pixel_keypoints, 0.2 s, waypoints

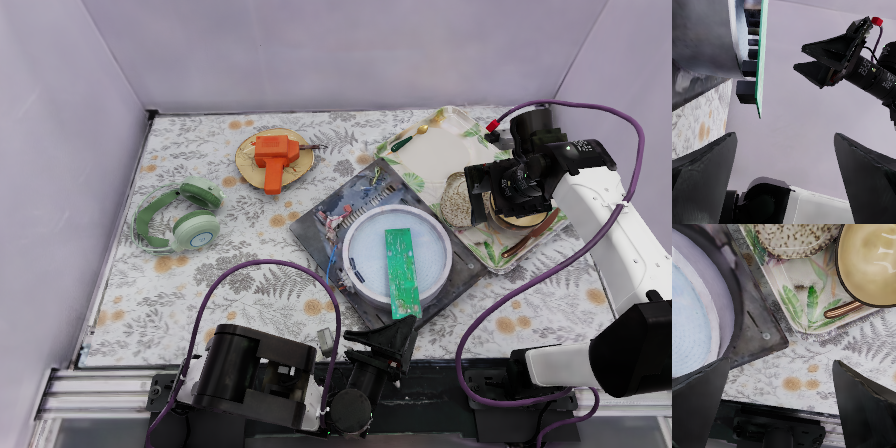R 306 -19 780, -4 12 99, 99 -15 6, 84. L 128 186 727, 39 -80 46, -19 -56 -81, 79. Camera 847, -2 -51 -86

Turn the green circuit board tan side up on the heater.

R690470500631491500685479500 L548753536571644534568672539
